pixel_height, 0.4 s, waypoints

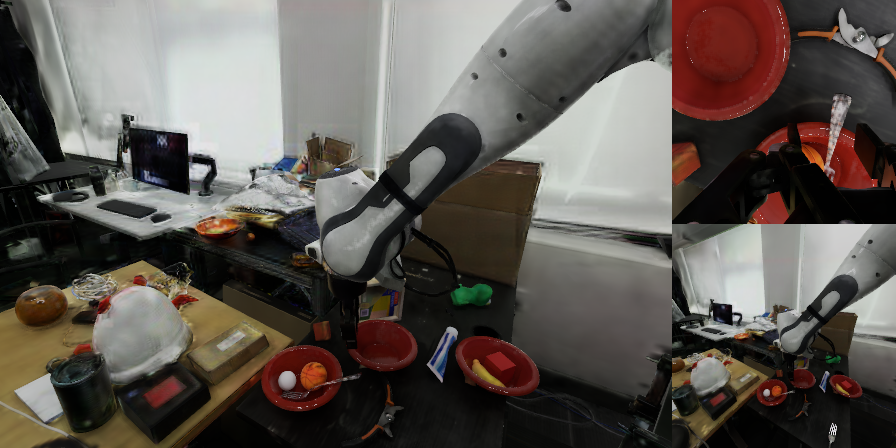R 40 458 540, 11 99 2, -9 3 -100, 43. Camera 620, 0 37 93, 100 -1 0

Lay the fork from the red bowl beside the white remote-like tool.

R345343158496503498501
